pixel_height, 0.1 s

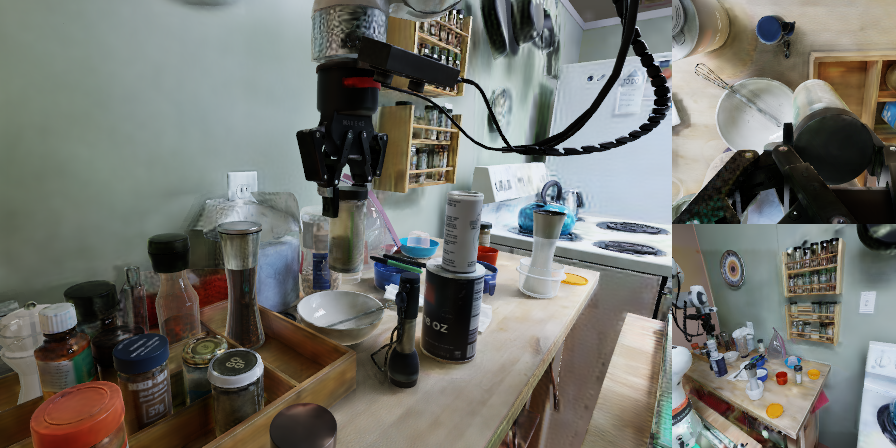R 14 77 446, 0 100 0, -69 0 -72, 50. Camera 313, 0 22 98, 100 -2 0

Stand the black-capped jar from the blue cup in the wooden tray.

R323215229500500500478
